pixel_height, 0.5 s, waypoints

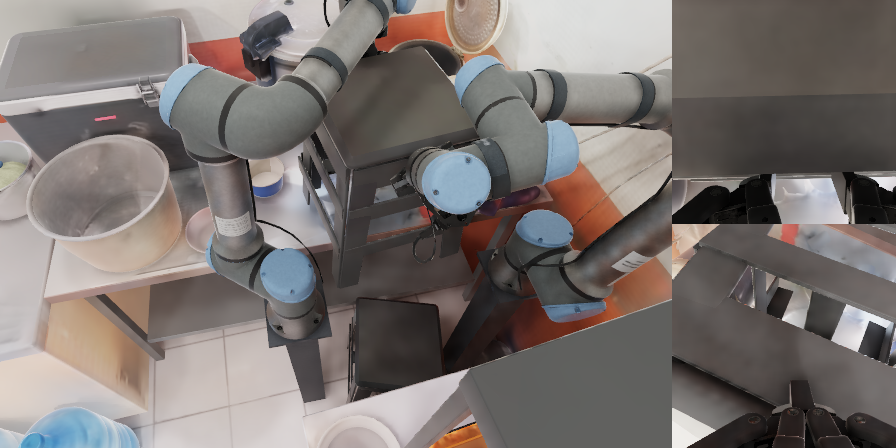R 148 617 567, 1 68 73, -83 41 -37, 0. L 60 690 867, 11 89 -44, -96 -2 -29, 40. Camera 1067, -1 82 57, 100 1 0

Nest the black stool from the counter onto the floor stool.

R424175451500499502500 L368103378499498499499
